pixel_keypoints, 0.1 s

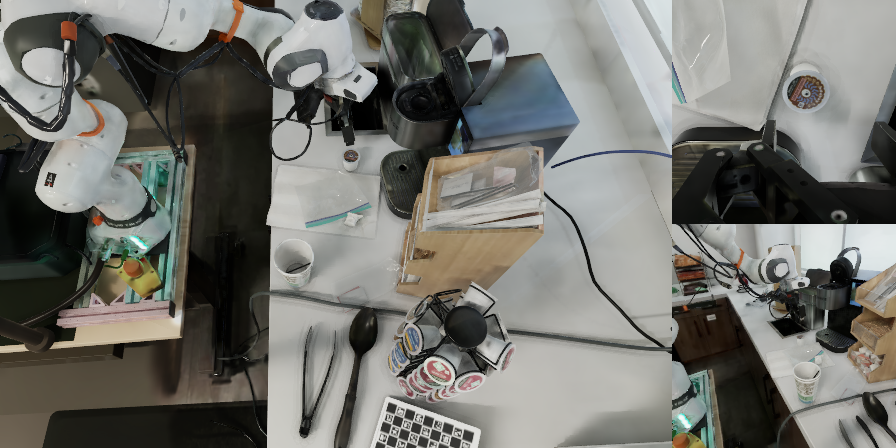R 30 -230 1085, 17 47 87, -14 -86 49, 72. Camera 1002, 0 -45 -89

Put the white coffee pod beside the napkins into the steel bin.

R501321513514389514507352510
